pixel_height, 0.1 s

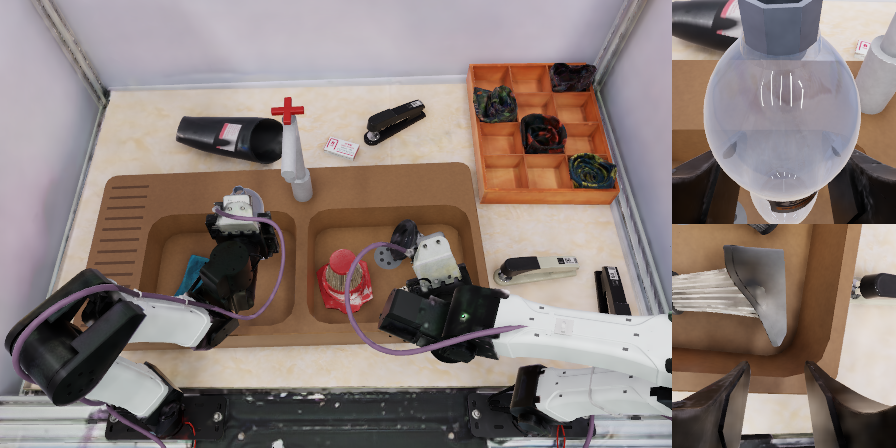R 148 852 325, 11 69 71, 93 -32 17, 42. L -196 845 499, -1 10 100, 100 -2 1, 55. Camera 964, -4 87 49, 100 5 0

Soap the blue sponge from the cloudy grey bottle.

R451305112500500500501 L251217117499500501489
